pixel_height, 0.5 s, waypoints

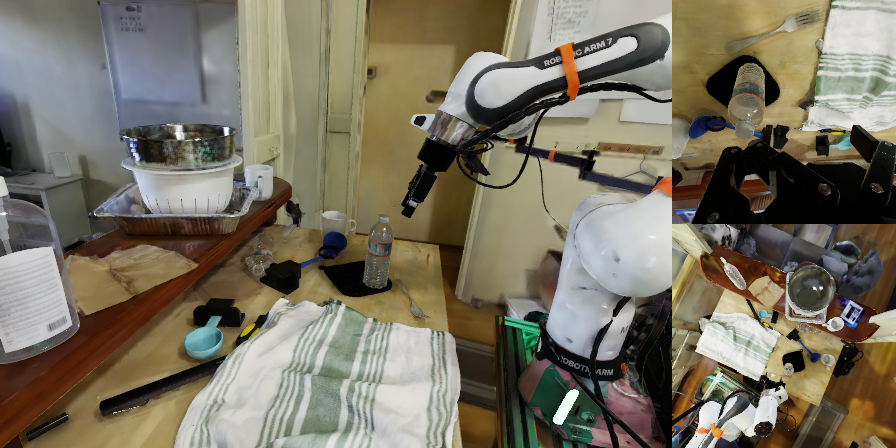R 166 259 744, -37 93 -3, -17 -10 -98, 88. Camera 507, 2 37 93, 100 -5 0

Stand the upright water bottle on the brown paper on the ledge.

R409205236515493524500
